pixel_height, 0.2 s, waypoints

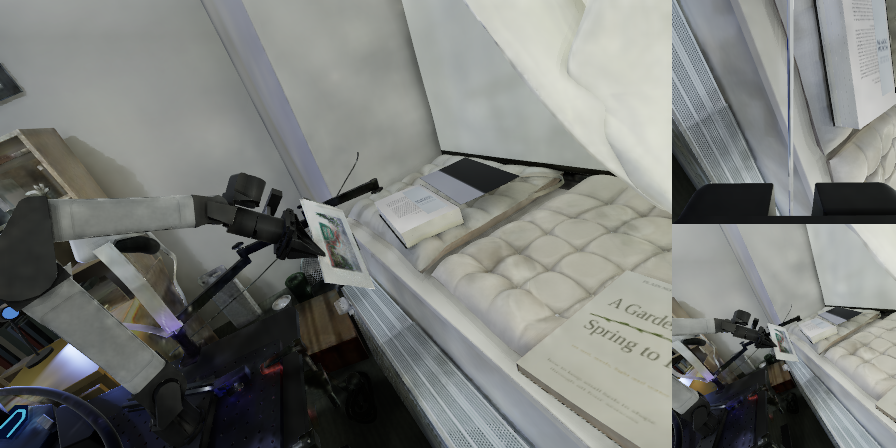R -168 307 537, 65 72 23, 75 -66 -6, 2. Camera 457, -18 42 89, 92 39 0

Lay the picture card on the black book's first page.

R328246162512505481498
